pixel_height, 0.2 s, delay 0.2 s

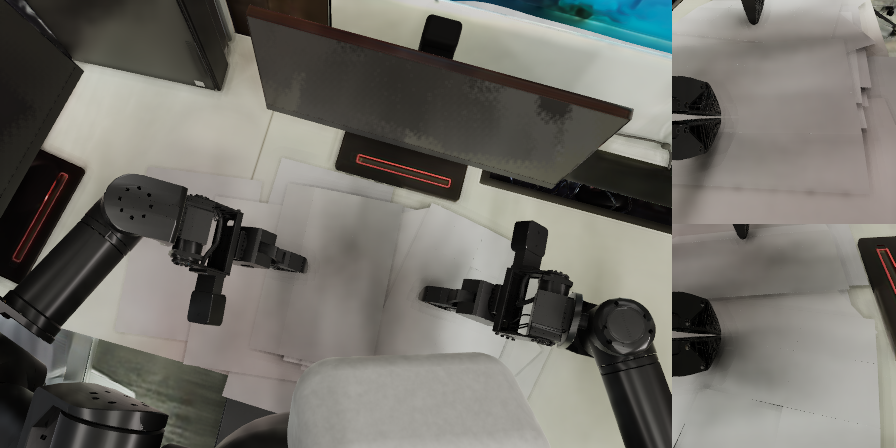R 150 1102 113, -56 81 16, 78 58 -22, 0. L -58 1099 162, 57 81 -12, -80 58 17, 0. Camera 1129, 0 98 21, 100 0 0

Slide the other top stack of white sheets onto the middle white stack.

R426298024499500499500 L325273037500500500500
